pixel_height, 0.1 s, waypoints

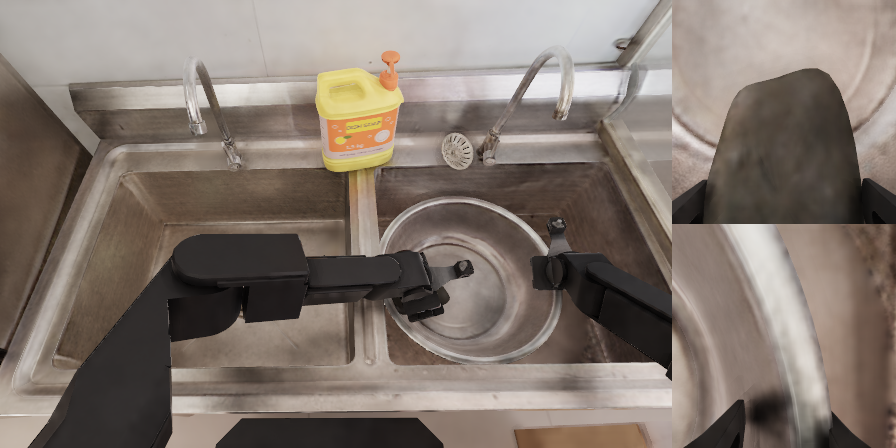R 437 740 296, 17 93 33, 98 -17 -5, 34. L 162 724 252, 31 94 14, 22 8 -97, 74. Camera 836, -2 87 50, 100 2 0

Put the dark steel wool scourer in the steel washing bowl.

R542274095499498502495 L420292112499500501511
